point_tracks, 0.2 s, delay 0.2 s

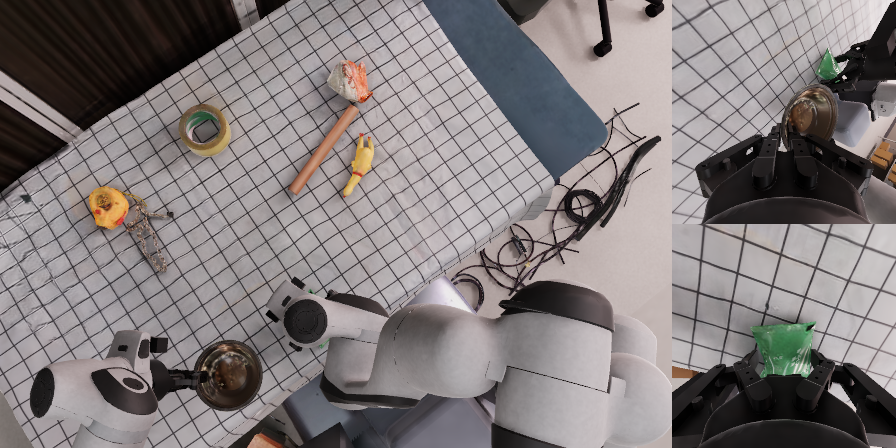R -40 204 1238, 2 16 99, 61 -79 11, 80. L -268 293 1120, 47 16 87, 88 -4 -47, 10. Camera 1268, 0 -15 -99
0: (313.9, 320.6, 1.120)
1: (302.9, 339.4, 1.232)
2: (331.6, 301.3, 1.244)
10: (149.4, 381.4, 1.016)
11: (202.1, 377.4, 1.113)
12: (190.2, 376.1, 1.127)

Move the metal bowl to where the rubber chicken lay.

0: (311.9, 319.6, 1.122)
1: (300.2, 338.4, 1.234)
2: (329.1, 300.6, 1.246)
10: (149.2, 379.7, 1.019)
11: (200.0, 376.1, 1.118)
12: (192.0, 375.1, 1.128)
